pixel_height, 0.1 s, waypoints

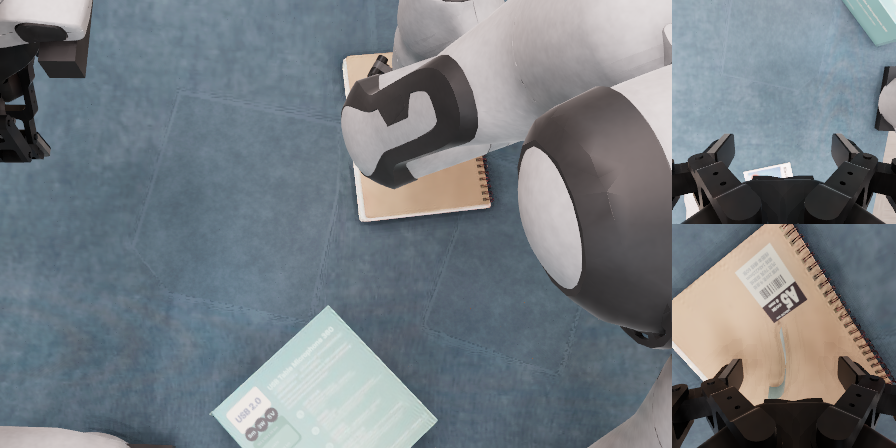R 101 987 421, 0 100 0, 88 0 -47, 85. L -249 702 322, 1 100 -1, -1 -1 -100, 85. Camera 1020, 0 96 29, 100 0 0

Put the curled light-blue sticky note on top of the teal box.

R422125035500502500500
